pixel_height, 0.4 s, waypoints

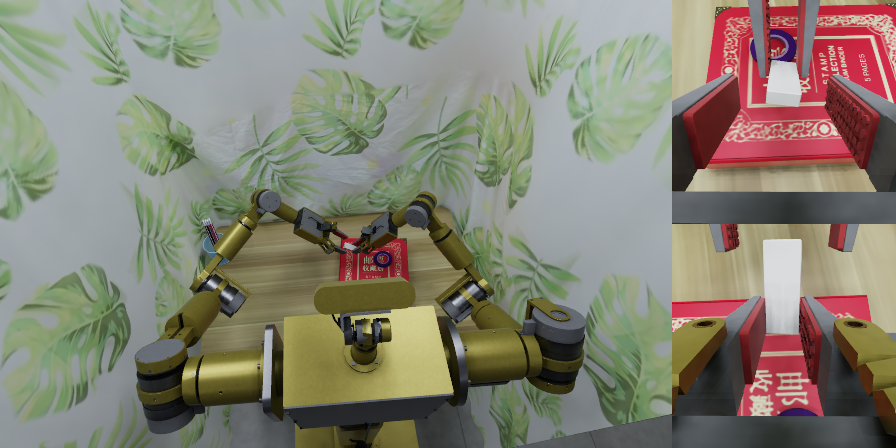R 44 1147 695, -57 82 5, 10 0 100, 21. L -3 1132 700, 74 67 -7, -10 0 -99, 54. Camera 1306, -2 82 57, 100 3 0

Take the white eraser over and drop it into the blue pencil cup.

R357247158500500500493 L344245171500501500501
